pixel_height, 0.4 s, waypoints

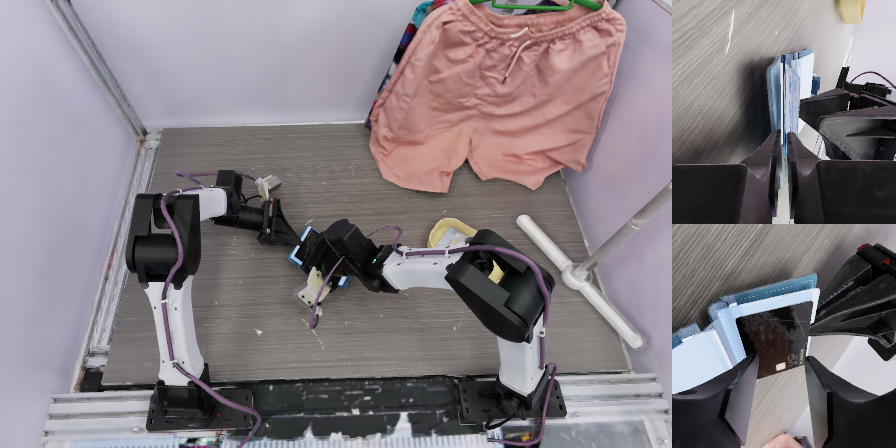R -59 861 423, -68 66 32, -58 -75 33, 40. L -106 870 452, 93 38 2, 38 -92 -14, 5. Camera 904, -1 87 49, 100 1 0

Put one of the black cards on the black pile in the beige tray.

R314251033502499496499 L297240034501500500495
